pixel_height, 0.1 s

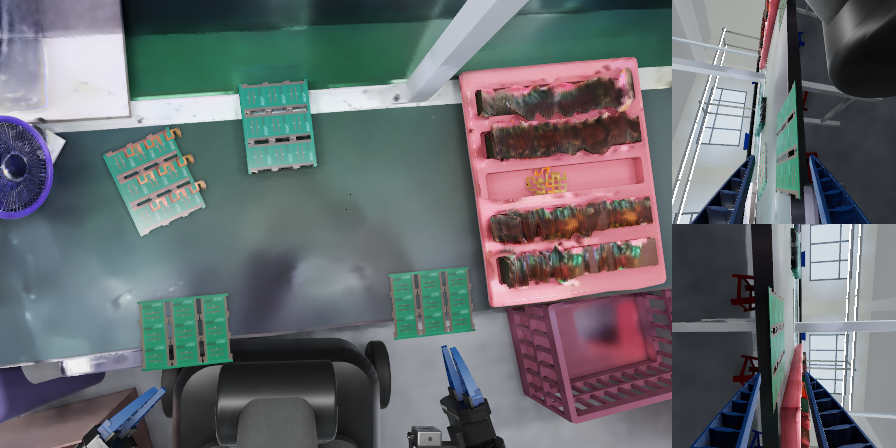R 296 843 -185, -28 13 95, -1 -99 13, 43. L -200 833 -235, 70 18 69, 2 96 -27, 49. Camera 862, 11 99 5, 99 -11 0

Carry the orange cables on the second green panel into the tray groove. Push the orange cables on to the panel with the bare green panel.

R454358024500500500507 L154394029500500500501
